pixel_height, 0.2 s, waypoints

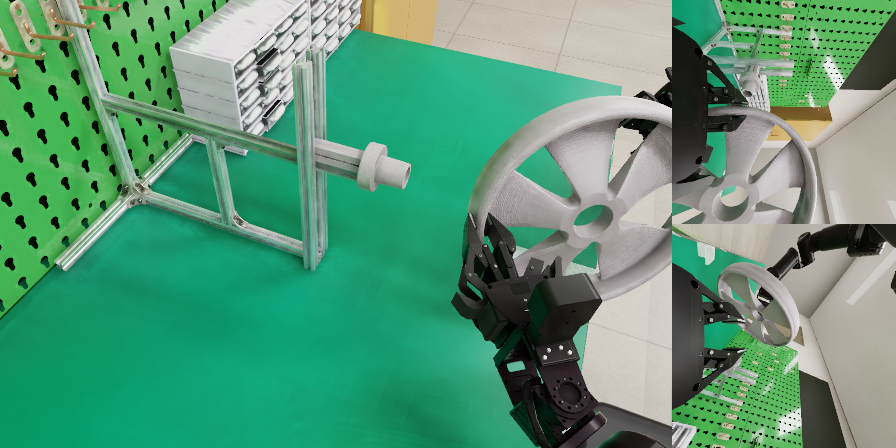R 422 476 621, -76 -28 -59, -44 -44 78, 39. L 172 478 446, -19 -16 97, 98 -4 19, 17. Camera 751, 0 73 68, 100 0 0

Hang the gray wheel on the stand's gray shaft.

R623129288504492501499 L478216280500509499483
